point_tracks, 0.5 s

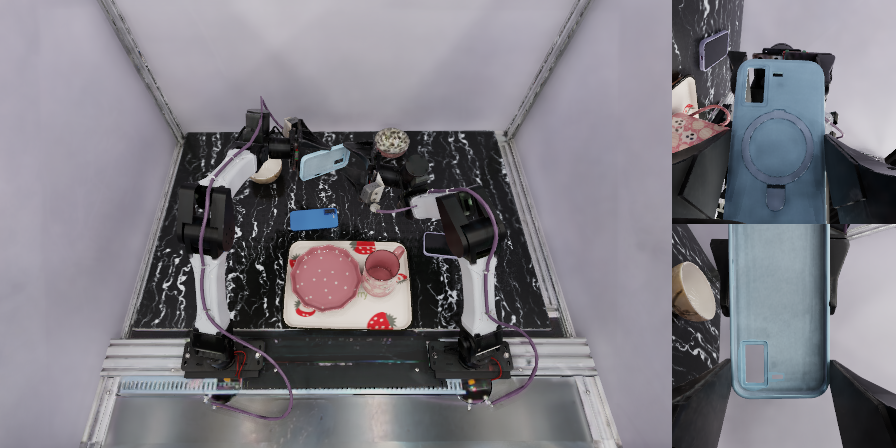R 23 -173 978, -98 -18 -4, 16 -66 -74, 75. L -31 -172 966, 98 1 20, 15 -67 -73, 75. Camera 976, -1 -50 -87
0: (388.4, 167.5, 0.983)
1: (341.5, 172.6, 1.013)
2: (347.7, 144.3, 0.943)
10: (278.1, 156.7, 0.942)
11: (326.6, 143.8, 0.931)
12: (321.9, 172.8, 1.000)

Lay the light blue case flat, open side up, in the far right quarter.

0: (388.1, 167.5, 0.983)
1: (342.4, 167.1, 0.997)
2: (345.9, 151.0, 0.957)
10: (278.1, 156.8, 0.942)
11: (327.0, 141.8, 0.927)
12: (321.6, 174.7, 1.005)
